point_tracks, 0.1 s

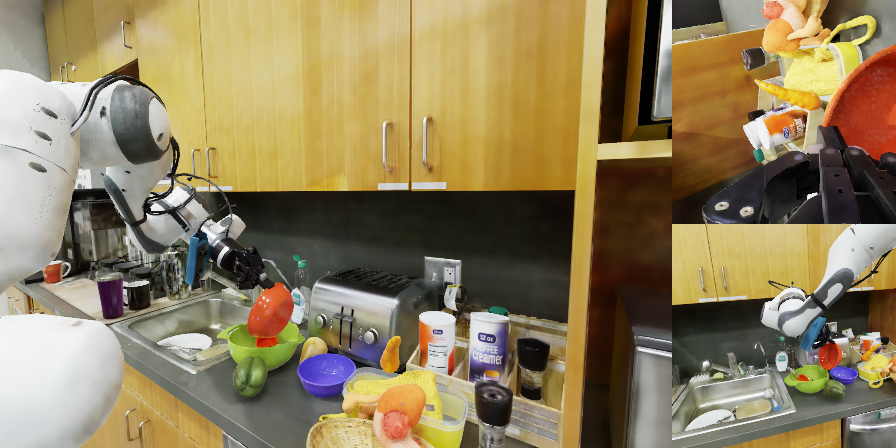R -159 145 811, 79 50 -37, -29 82 49, 2. Camera 482, -2 -99 -11
0: (233.8, 258.3, 0.855)
1: (269.2, 281.9, 0.805)
2: (267.4, 288.7, 0.816)

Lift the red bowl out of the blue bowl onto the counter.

0: (238.6, 258.7, 0.805)
1: (271.6, 294.2, 0.764)
2: (269.1, 299.0, 0.776)
